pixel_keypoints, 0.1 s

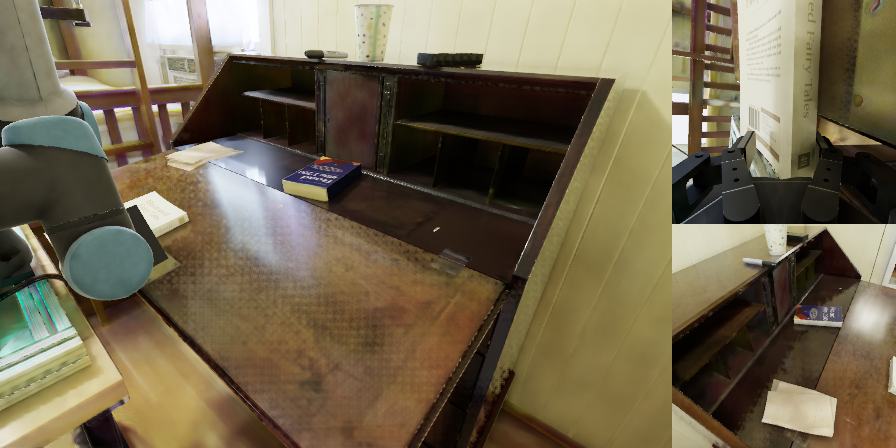R -420 54 564, -66 4 75, 37 88 28, 49. Camera 294, 2 -88 -47

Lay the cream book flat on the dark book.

R257549487235516483255559483
